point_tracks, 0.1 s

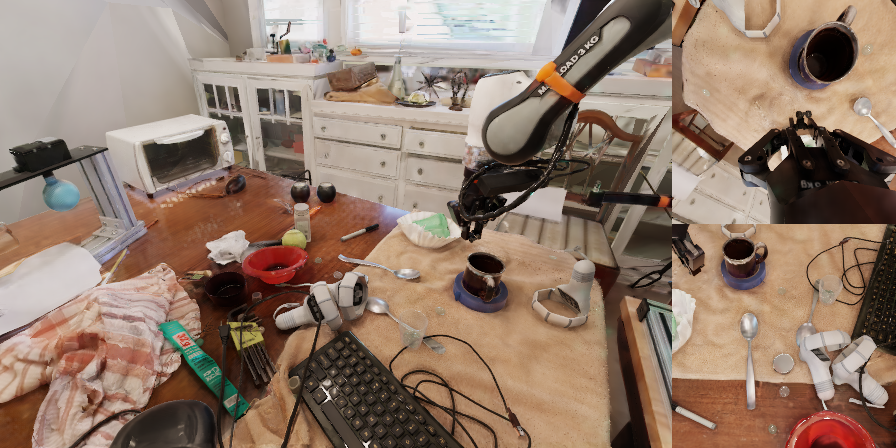R 320 21 769, 5 87 49, -97 16 -17, 26. Camera 512, -1 -86 -52
0: (479.7, 185.8, 0.710)
1: (479.9, 231.3, 0.773)
2: (462.6, 234.4, 0.765)

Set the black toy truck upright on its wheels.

0: (488.8, 179.0, 0.730)
1: (481.6, 224.5, 0.793)
2: (473.5, 224.9, 0.792)
